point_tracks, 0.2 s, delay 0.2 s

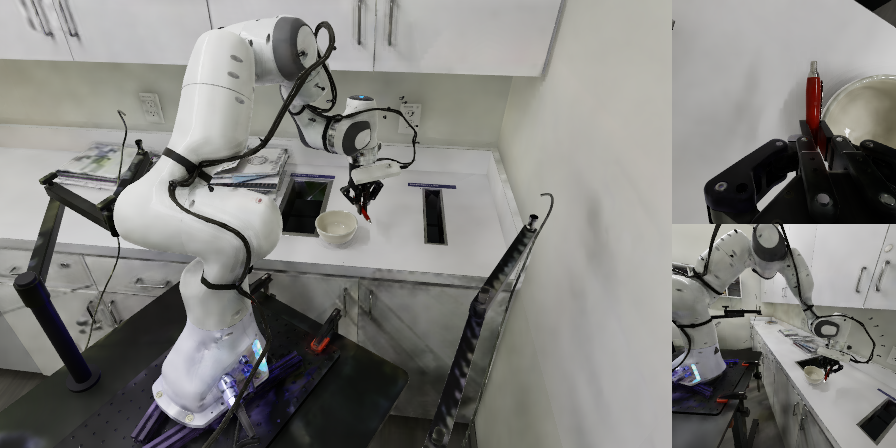R 80 -44 1349, 4 83 55, -94 22 -26, 13. Camera 878, -1 -80 -60
0: (361.8, 174.2, 1.283)
1: (367.2, 208.3, 1.353)
2: (357.2, 210.6, 1.345)

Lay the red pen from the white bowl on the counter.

0: (378.0, 179.9, 1.307)
1: (381.9, 215.3, 1.367)
2: (376.0, 216.7, 1.361)
